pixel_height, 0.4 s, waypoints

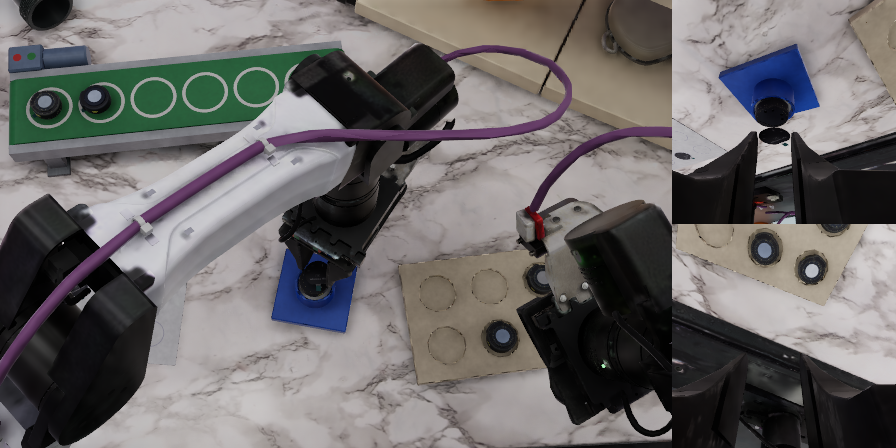R 219 736 143, -16 94 29, 87 0 49, 43. L -3 782 255, 0 100 -1, 84 -1 -54, 23. Camera 853, 1 94 35, 100 -1 0

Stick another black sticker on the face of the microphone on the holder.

R581371117500500500501 L320265064499501501490
